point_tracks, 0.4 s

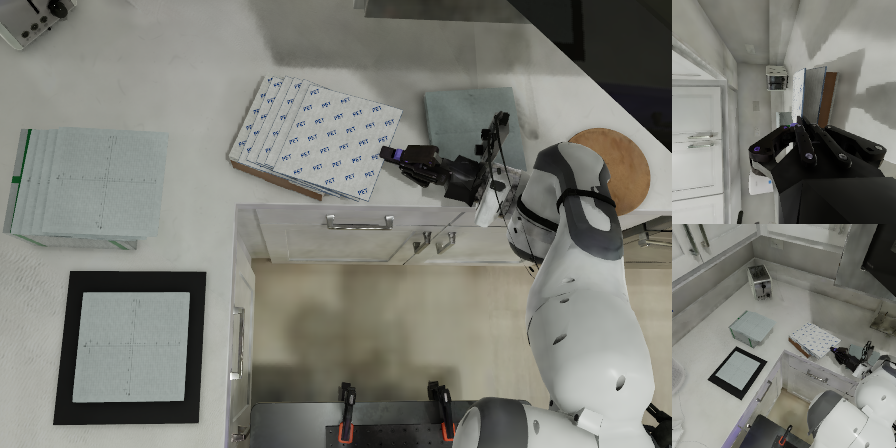R 89 -121 934, -93 -34 16, 6 27 96, 2. Camera 990, 6 -23 -97
0: (454.5, 176.9, 0.915)
1: (387.9, 151.6, 0.923)
2: (387.5, 156.5, 0.944)

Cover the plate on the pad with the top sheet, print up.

0: (419.0, 206.6, 0.842)
1: (344.9, 184.1, 0.841)
2: (344.8, 188.2, 0.861)
